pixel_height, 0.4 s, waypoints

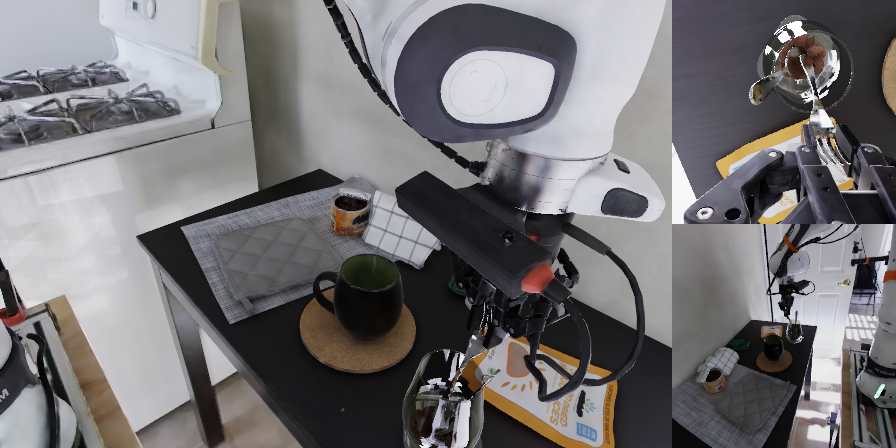R 162 342 327, -3 100 2, -47 -3 88, 23. Camera 511, 0 54 84, 100 -1 0

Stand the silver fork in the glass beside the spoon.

R487330168501502500477
